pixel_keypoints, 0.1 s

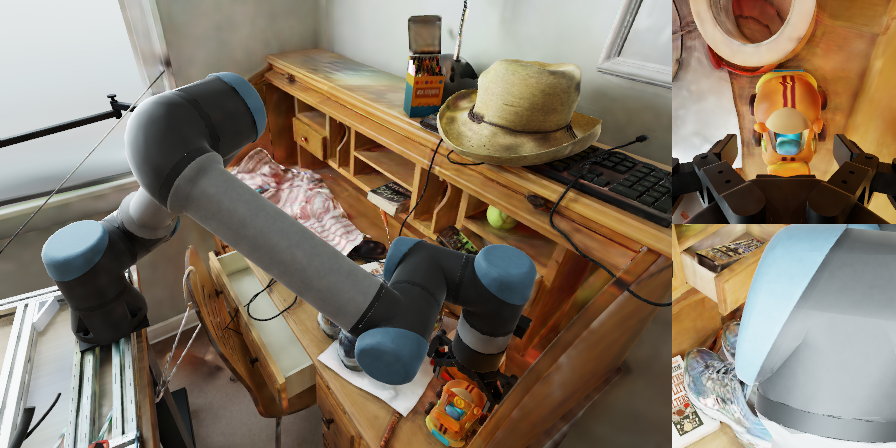R 221 291 667, -1 81 59, 72 41 -56, 85. Camera 856, 0 -81 -58

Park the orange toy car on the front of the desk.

R639687505598720506654781502
